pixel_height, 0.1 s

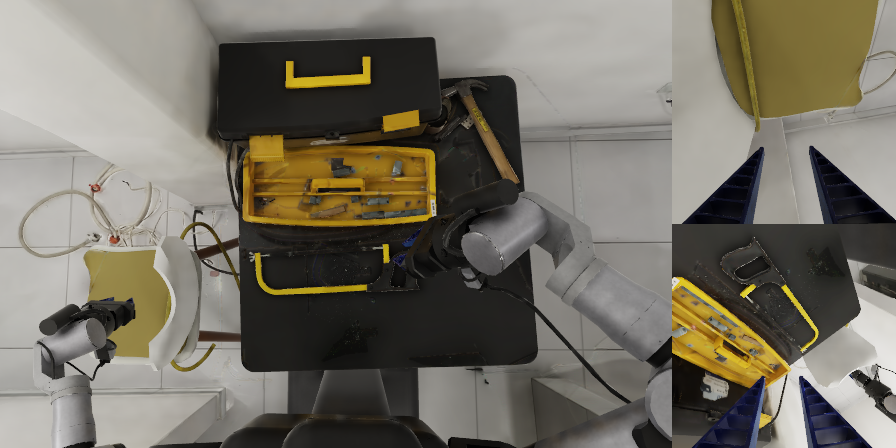R 89 866 34, -36 93 -10, -52 -29 -81, 37. L -623 1185 -79, -13 97 21, -99 -14 4, 46. Camera 1200, -4 99 10, 100 4 0

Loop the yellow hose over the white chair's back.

R402253334500500500501 L108302065500501500499
